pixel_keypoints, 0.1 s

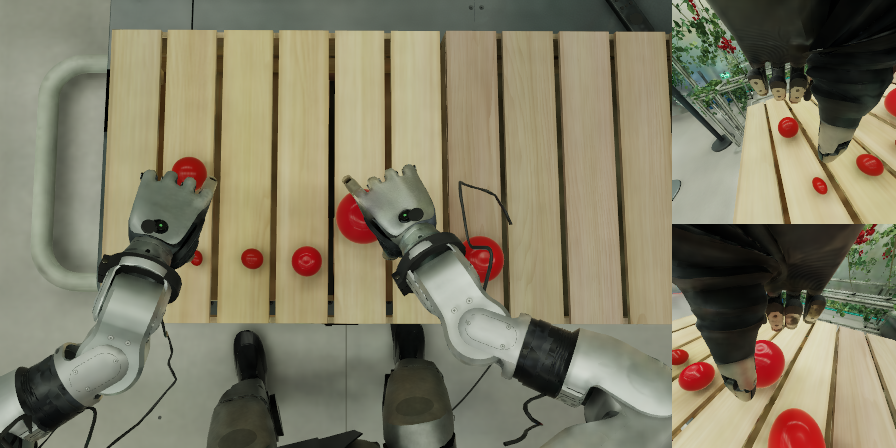R 48 -6 757, -1 15 99, 48 87 -13, 81, tips -17 -58 136, -18 -163 131, 3 -89 86, 15 -87 85, 32 -94 83. L -162 -3 738, -1 14 99, 24 -96 13, 72, tips -6 60 136, -8 152 133, 9 88 86, 22 90 84, 38 96 78. Camera 1105, 1 -12 -99

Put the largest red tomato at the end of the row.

R542463496512433497558550498t500500500i500500500m500500500 L318472500357436500336560500t500500500i500500500m500500500r500500500
